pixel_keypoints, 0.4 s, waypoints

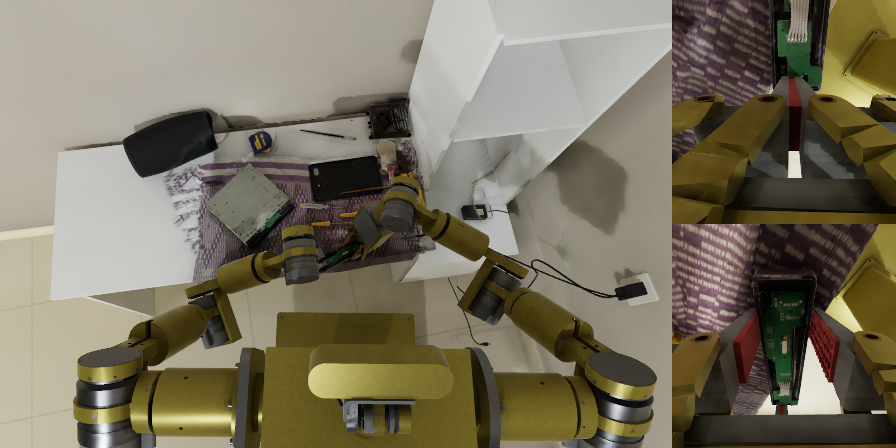R 45 69 1263, -29 42 86, 47 85 -25, 37. L -82 126 1233, -2 30 95, 47 84 -26, 0. Camera 1241, 1 -30 -95

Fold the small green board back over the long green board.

R531511500512527499520547501 L468553492472575492468562494
